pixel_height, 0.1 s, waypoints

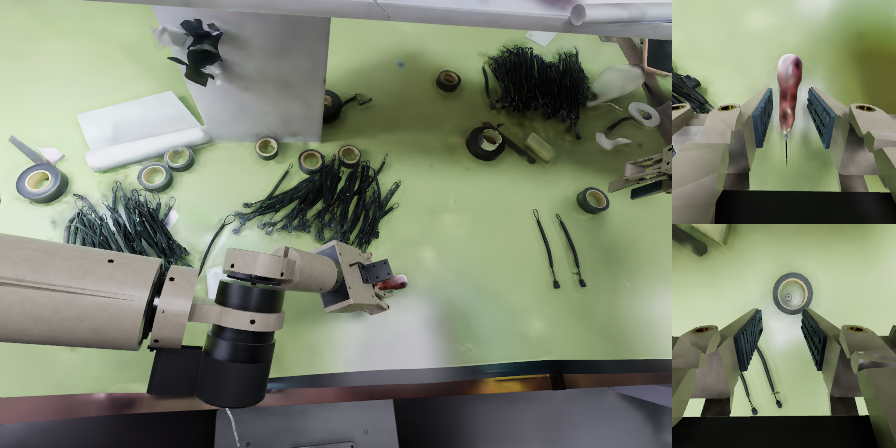R 571 462 293, 6 98 20, 95 0 -30, 33. L 122 534 126, 54 83 14, 26 0 -97, 30. Base. Head -8 65. Camera 566, 8 91 40, 100 -8 0

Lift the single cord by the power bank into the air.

R628189104500500500501 L383283046500500500501 E500499
